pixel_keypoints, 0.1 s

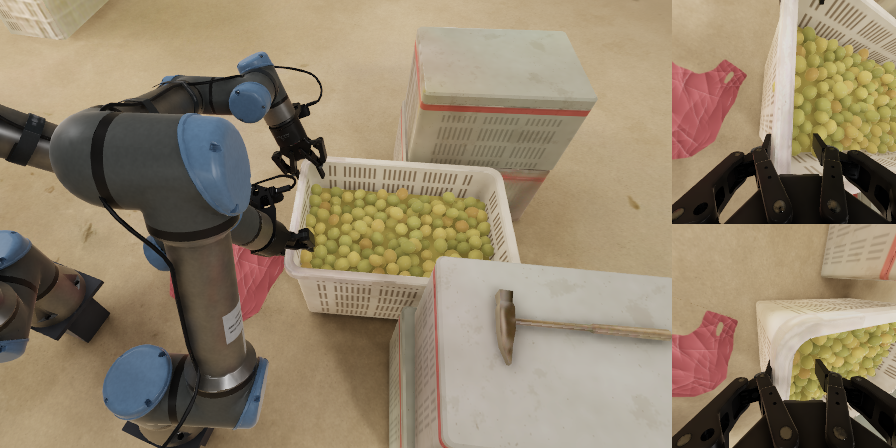R -63 -121 1051, 38 75 54, 91 -22 -34, 56. L -86 59 923, 38 26 89, 92 -23 -33, 56. Camera 1073, 0 -57 -82

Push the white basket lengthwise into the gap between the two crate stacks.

R457373501463438502492425499 L437521498479534499449544499
